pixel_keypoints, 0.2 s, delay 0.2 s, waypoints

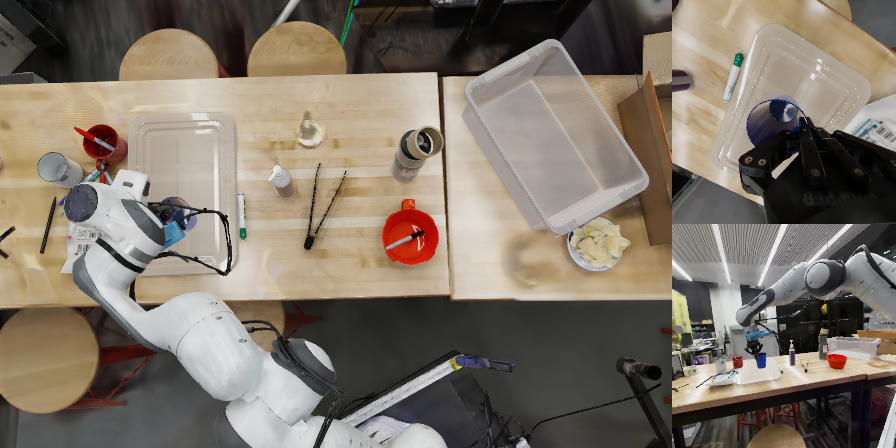R -407 -2 1286, 10 10 99, -86 51 3, 4. Camera 1401, 0 -14 -99

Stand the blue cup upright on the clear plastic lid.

R301486527328491524322497524
